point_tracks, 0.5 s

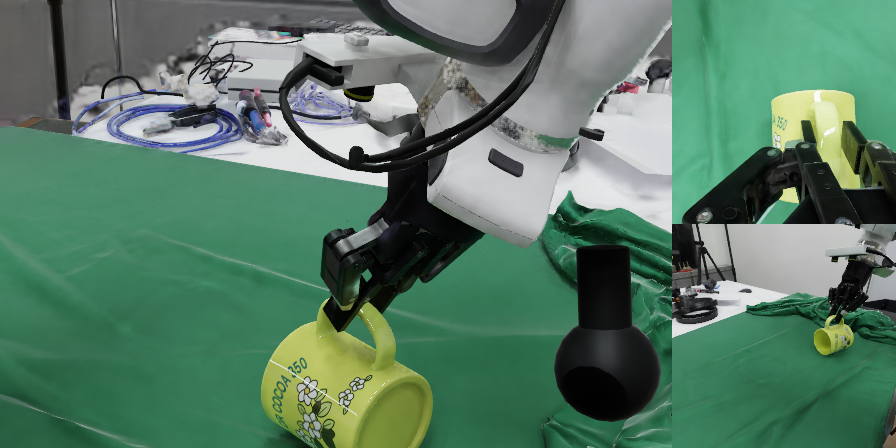R 14 58 719, -43 63 64, 73 -16 66, 26. Camera 459, 0 -91 -40
0: (441.0, 195.3, 0.642)
1: (331.8, 313.4, 0.703)
2: (379.3, 299.2, 0.734)

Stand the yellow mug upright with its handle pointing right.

0: (420.8, 167.0, 0.657)
1: (319.7, 309.6, 0.702)
2: (386.5, 291.3, 0.745)
